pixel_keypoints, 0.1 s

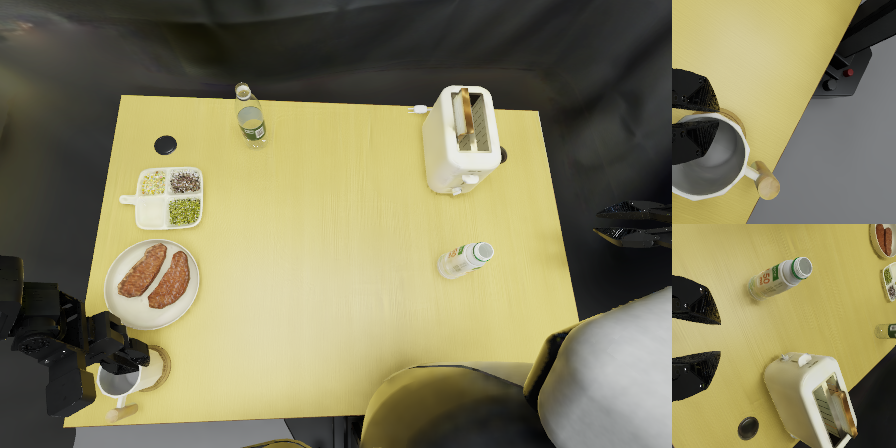R 519 -3 678, -64 -5 76, 41 -87 28, 27. L -383 276 684, 15 61 78, -87 46 -19, 7. Camera 866, 7 -28 -96

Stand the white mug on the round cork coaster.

R849503500762516499766480501 L269678514297718509321698515
